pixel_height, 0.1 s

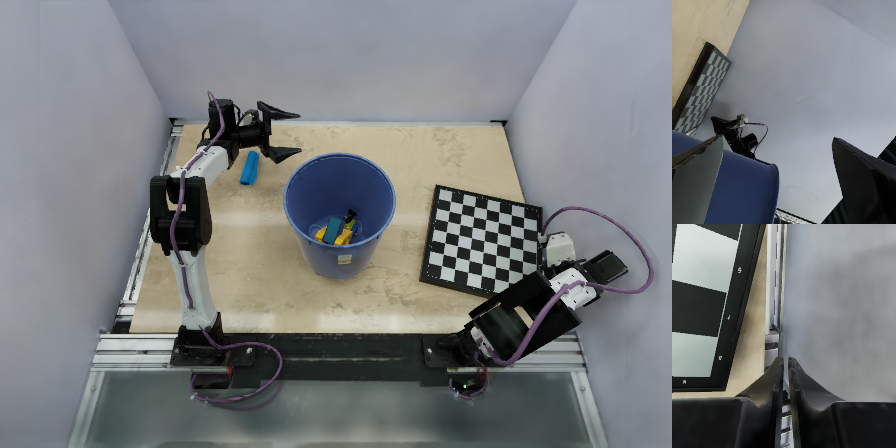R 575 897 300, 35 83 44, 90 -42 8, 5. L -102 745 674, 88 23 41, 0 -88 48, 86. Camera 958, 1 88 48, 100 -1 0

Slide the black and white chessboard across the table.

R560291052500501498499 L295134213500500500500
